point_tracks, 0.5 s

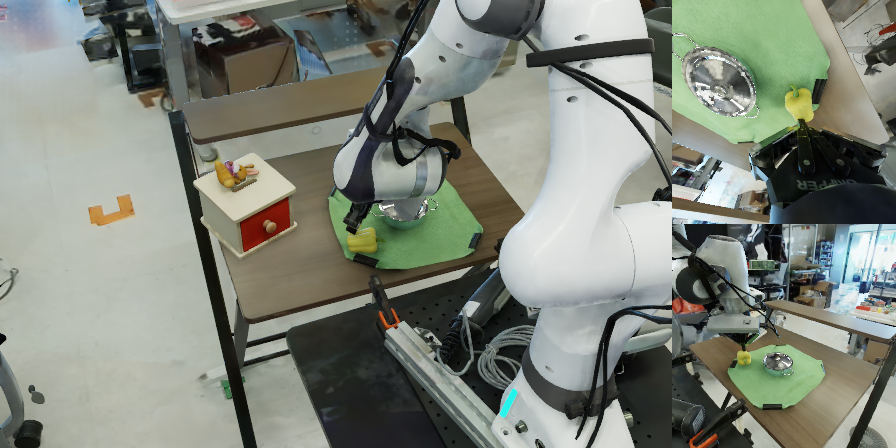R 33 7 1448, -24 62 75, -41 63 -65, 0. Camera 1044, 0 -73 -68
0: (369.4, 187.7, 1.358)
1: (354.7, 224.3, 1.455)
2: (350.7, 230.8, 1.441)

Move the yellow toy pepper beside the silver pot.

0: (372.5, 197.2, 1.364)
1: (358.2, 234.1, 1.459)
2: (354.1, 240.5, 1.446)
